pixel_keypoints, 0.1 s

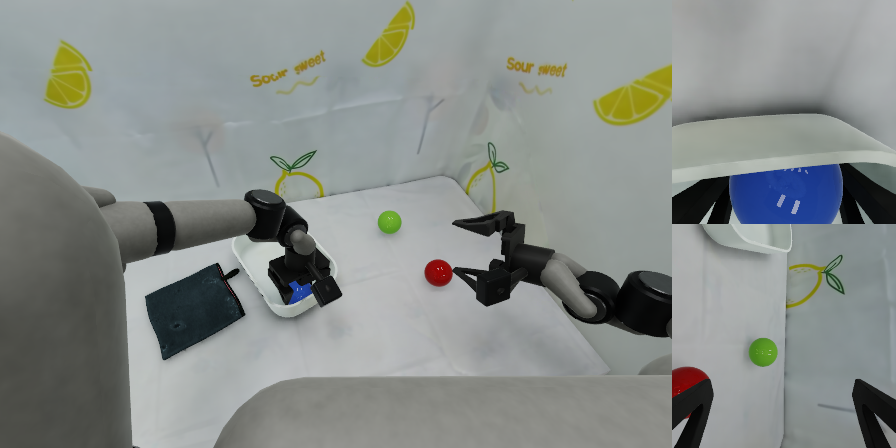R 215 41 574, -70 -17 69, -13 -92 -36, 89. L -78 145 689, -9 80 60, -79 30 -53, 60. Base. Camera 626, 0 -69 -72

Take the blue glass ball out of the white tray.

R700562500623576500623492500 L465539499455610516471598484 B500500500
